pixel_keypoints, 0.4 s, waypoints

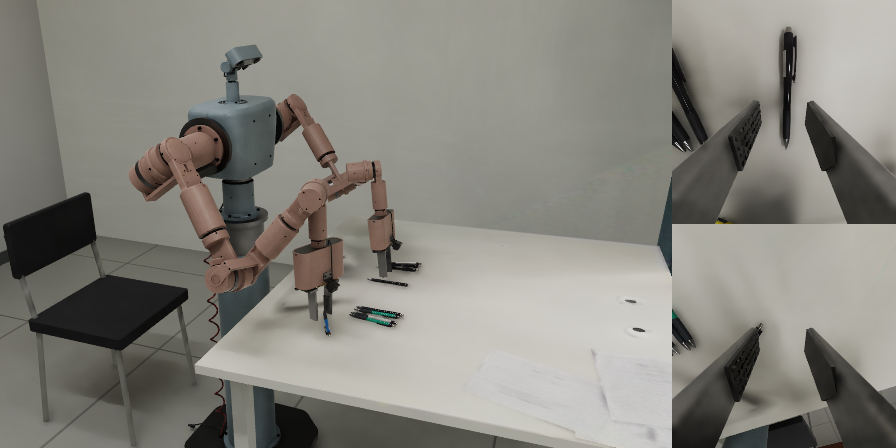R -39 227 1594, 3 96 29, -70 23 -68, 43. L 157 147 1958, 10 97 23, -35 24 -91, 42. Camera 852, 0 -94 -34

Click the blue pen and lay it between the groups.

R494557561505618545484622564 L555484531555540533560534528
